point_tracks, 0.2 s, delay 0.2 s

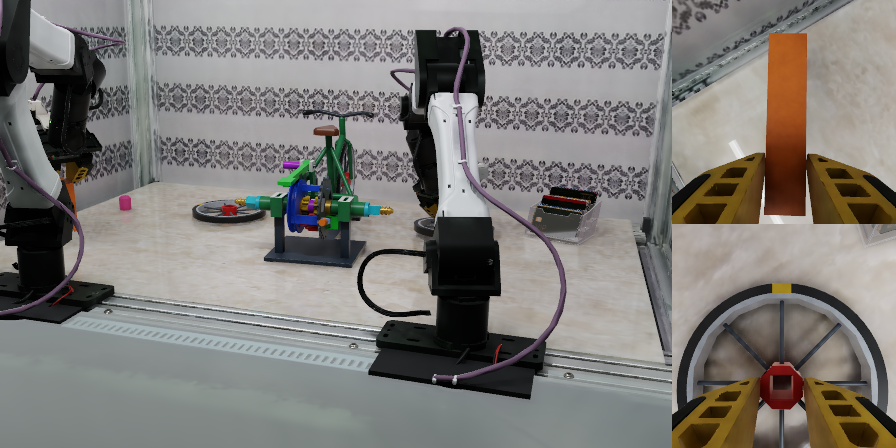R 218 -5 1419, 37 80 47, 57 20 -80, 29. L -472 -75 1297, -33 73 60, 76 -18 63, 25. Camera 398, 1 -96 -27
0: (432.6, 167.5, 1.363)
1: (443.5, 218.7, 1.438)
2: (461.6, 223.9, 1.400)
10: (68.3, 123.1, 1.225)
11: (73.0, 178.1, 1.312)
12: (46.9, 181.9, 1.283)

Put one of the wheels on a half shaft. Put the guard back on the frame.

0: (457.2, 123.3, 1.296)
1: (447.5, 188.7, 1.345)
2: (452.6, 192.1, 1.328)
10: (97.0, 73.0, 1.181)
11: (111.4, 134.1, 1.267)
12: (98.9, 134.2, 1.263)
